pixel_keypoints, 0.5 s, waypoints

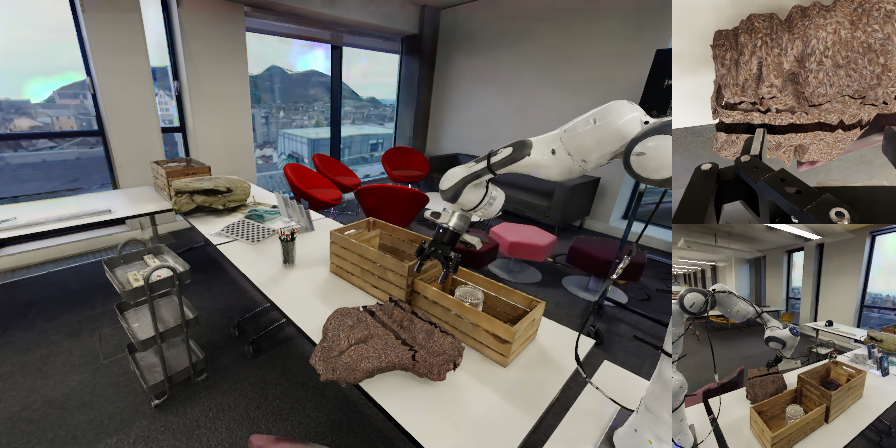R 277 166 986, -42 91 2, 54 26 -80, 88. Camera 751, 1 -93 -36

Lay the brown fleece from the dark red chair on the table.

R607525501579569501606589500
